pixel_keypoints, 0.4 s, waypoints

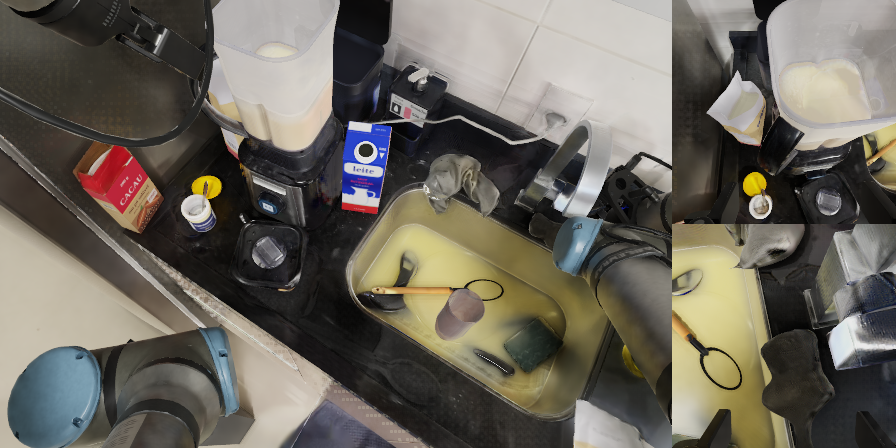R 436 24 802, -21 15 97, 72 -65 25, 87. L -183 -191 496, 27 3 96, 83 49 -25, 88. Camera 939, 0 -45 -89

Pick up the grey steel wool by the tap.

R772511544705553537738495538
